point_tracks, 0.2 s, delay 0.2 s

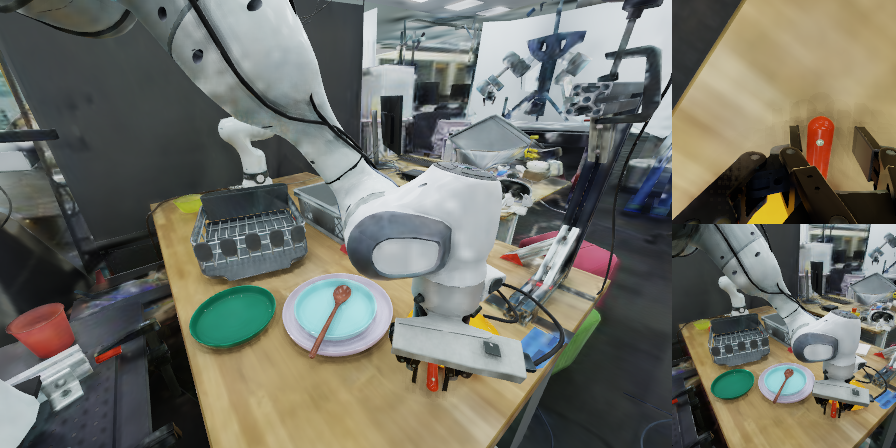R 153 251 439, 3 91 41, -95 -10 29, 42. Camera 447, -5 -90 -43
0: (439.0, 322.0, 0.389)
1: (450.0, 382.9, 0.429)
2: (410.0, 372.6, 0.448)

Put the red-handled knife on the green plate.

0: (440.9, 323.8, 0.391)
1: (452.5, 382.8, 0.433)
2: (412.7, 373.1, 0.452)
